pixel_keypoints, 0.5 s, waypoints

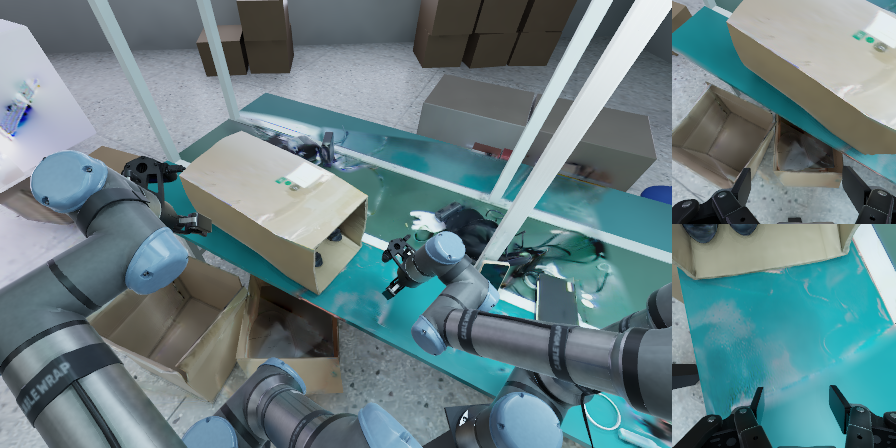R 174 193 957, -23 46 86, 71 -52 47, 65. L -326 21 672, -2 24 97, 100 -7 4, 87. Camera 926, -1 -66 -75

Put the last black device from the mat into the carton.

R633599420610646415631617416
